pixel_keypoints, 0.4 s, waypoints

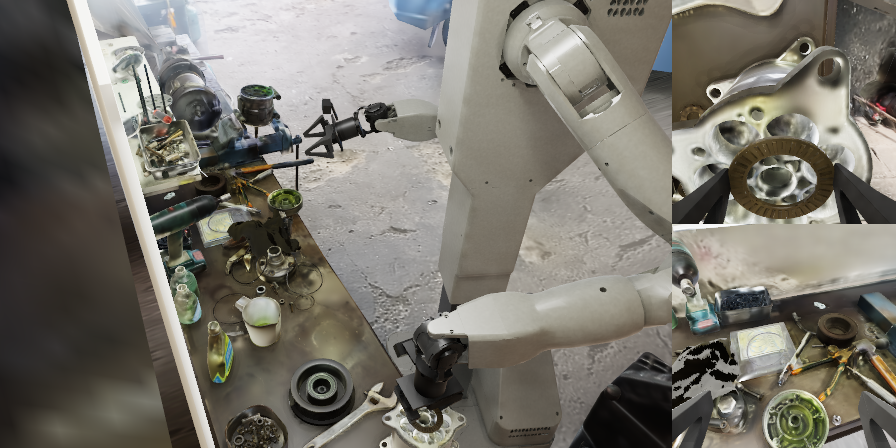R -78 -230 1547, -94 31 15, -9 -64 76, 89. L 168 355 1035, 1 76 65, 93 -25 28, 63. Camera 1059, 0 -77 -64

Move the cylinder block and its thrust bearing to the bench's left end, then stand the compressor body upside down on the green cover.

R512358500 L601687463617734469570761463
